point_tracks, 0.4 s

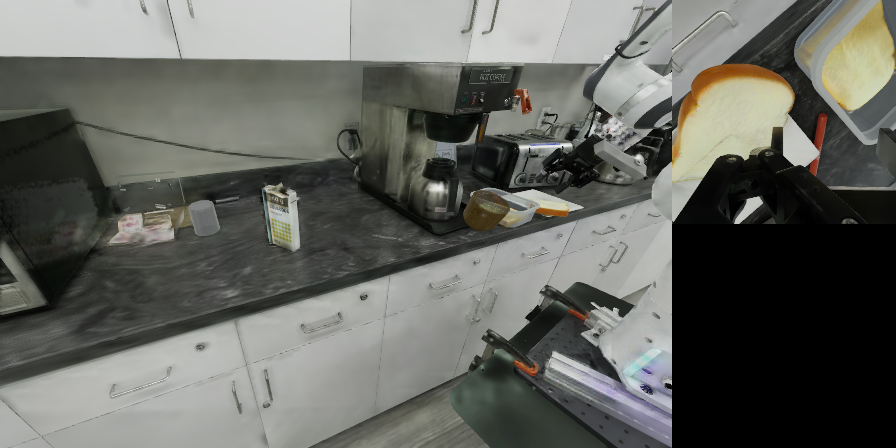R 660 -121 836, -38 59 71, -88 -47 -8, 70. Camera 619, -1 -88 -48
0: (587.9, 155.4, 0.751)
1: (559.4, 192.2, 0.840)
2: (535.7, 178.3, 0.833)

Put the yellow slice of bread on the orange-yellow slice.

0: (605.6, 160.8, 0.722)
1: (581.8, 199.7, 0.808)
2: (549.4, 182.0, 0.825)
